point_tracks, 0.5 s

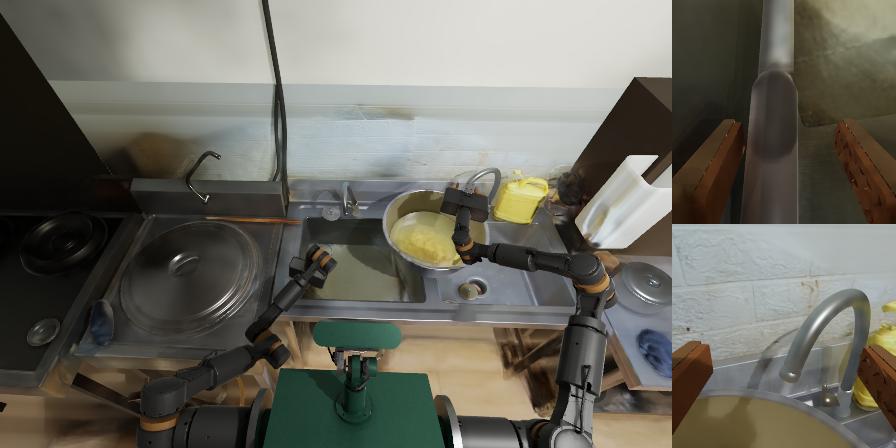R 457 -127 1174, 34 -60 73, 94 27 -22, 55. L -121 240 1337, -16 54 83, 93 35 -4, 36. Camera 1381, -1 -64 -77
0: (464.3, 207.0, 1.087)
1: (455.6, 185.1, 1.183)
2: (477.5, 190.3, 1.166)
10: (308.6, 271.4, 1.238)
11: (312.2, 286.7, 1.336)
12: (299.2, 281.6, 1.339)

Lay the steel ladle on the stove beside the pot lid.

0: (464.3, 207.0, 1.087)
1: (455.8, 185.2, 1.182)
2: (477.3, 190.2, 1.166)
10: (308.4, 271.9, 1.245)
11: (312.0, 287.2, 1.343)
12: (299.0, 282.2, 1.345)
